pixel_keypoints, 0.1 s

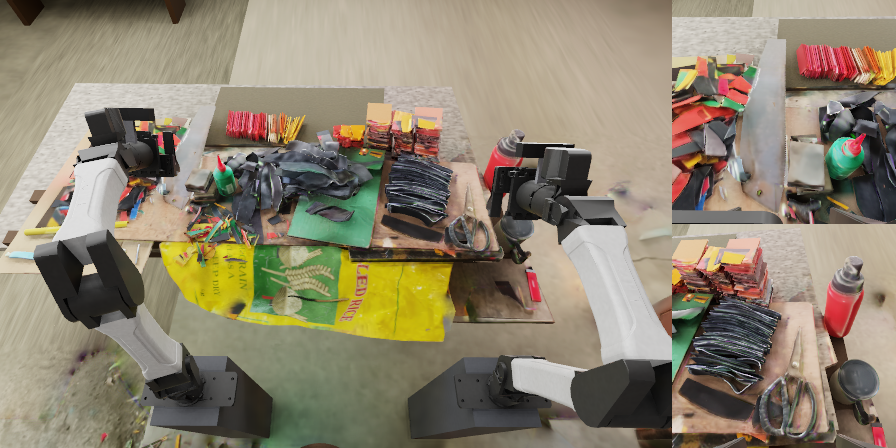R 369 -36 802, 0 -27 96, 100 2 1, 74. L -425 -134 906, 1 -28 96, 100 2 -1, 74. Camera 879, 1 -53 -85

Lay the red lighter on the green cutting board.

R698497500648474500691476500 L300430494347417495305416494
